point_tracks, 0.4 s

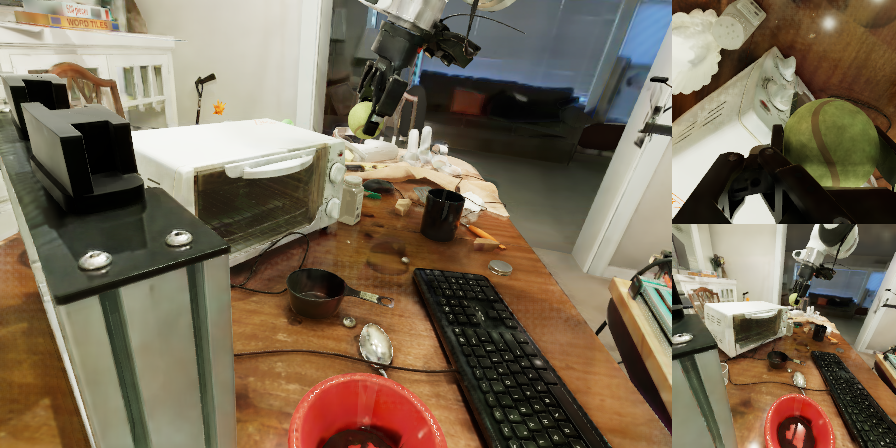R 50 -177 666, -36 81 46, 21 55 -81, 65. Camera 375, 10 -89 -44
0: (393.0, 56.3, 0.611)
1: (357.9, 117.3, 0.700)
2: (370.8, 133.1, 0.631)

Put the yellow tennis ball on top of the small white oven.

0: (362.1, 39.8, 0.607)
1: (335.4, 106.3, 0.685)
2: (334.2, 112.4, 0.646)
